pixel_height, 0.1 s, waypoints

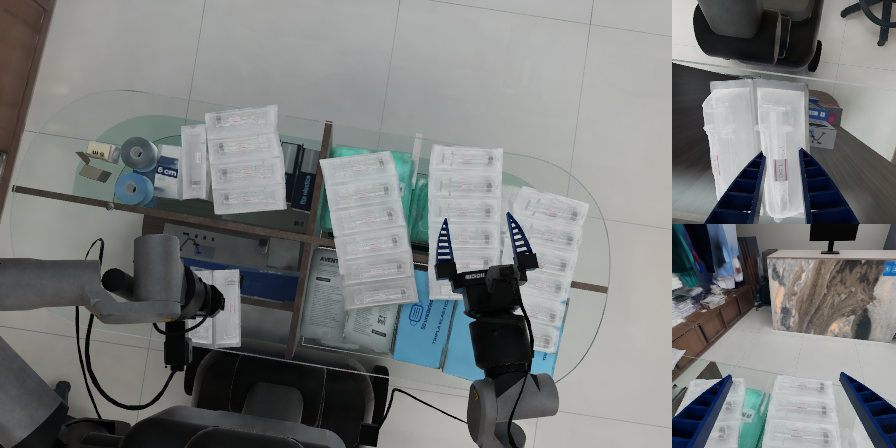R 247 1051 39, -10 27 96, 99 2 10, 102. L -250 1180 -116, 1 97 -25, -100 0 -1, 28. Camera 1259, 1 100 4, 100 -1 0

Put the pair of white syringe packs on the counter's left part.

L179304079499492500493
